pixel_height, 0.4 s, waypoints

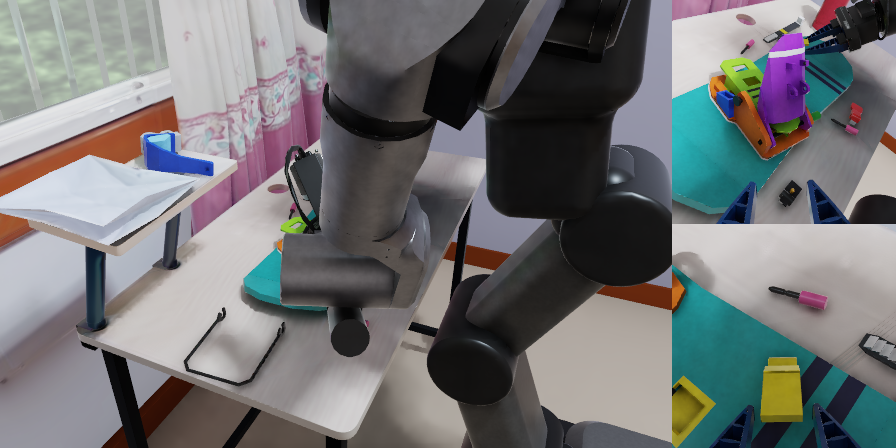R 24 541 1115, -70 68 -21, -29 0 96, 32. L 3 398 668, -6 38 92, 90 -38 21, 27. Camera 601, 0 50 87, 100 0 0

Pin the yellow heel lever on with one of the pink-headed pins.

R363186070539459504488 L338234203500500500499
